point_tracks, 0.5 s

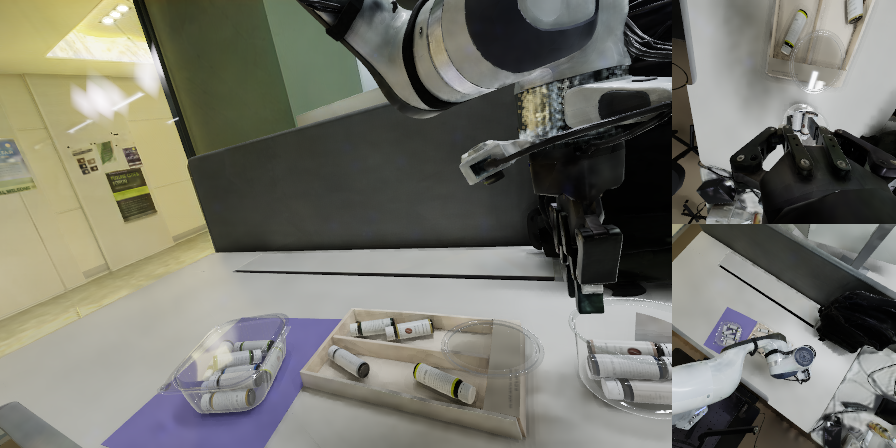R 264 74 346, 21 96 18, 37 -25 89, 28. Camera 341, -22 -94 -24
0: (576.0, 182.7, 0.324)
1: (592.0, 304.7, 0.324)
2: (577.8, 284.4, 0.367)

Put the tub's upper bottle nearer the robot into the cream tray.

0: (606.1, 208.4, 0.329)
1: (621.9, 329.2, 0.327)
2: (602.4, 306.7, 0.372)
